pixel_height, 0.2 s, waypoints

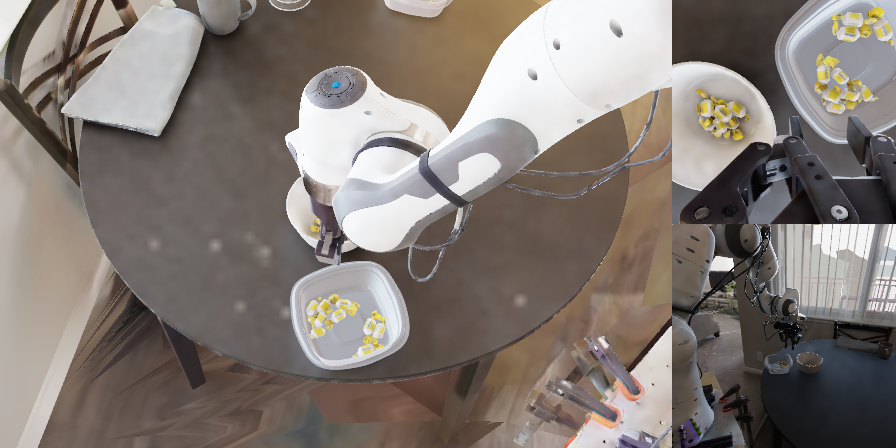R 2 933 547, 1 100 -2, -25 -1 -97, 40. Camera 1082, 0 85 53, 100 0 0

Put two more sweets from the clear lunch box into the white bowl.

R335261159502503501499
